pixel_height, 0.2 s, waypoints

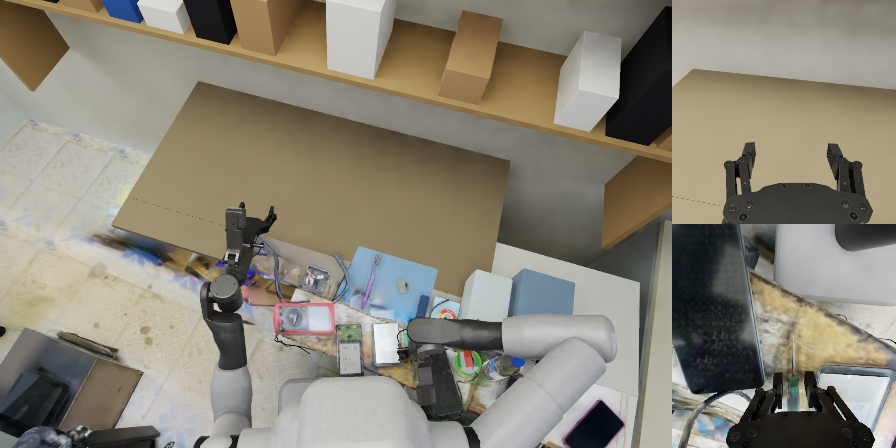R 211 1230 169, 1 100 -6, -99 0 -14, 22. L -207 983 514, 13 24 96, 99 0 -14, 72. Camera 1245, 0 90 43, 100 0 0

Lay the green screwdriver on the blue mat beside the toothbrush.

R410358016500501500478
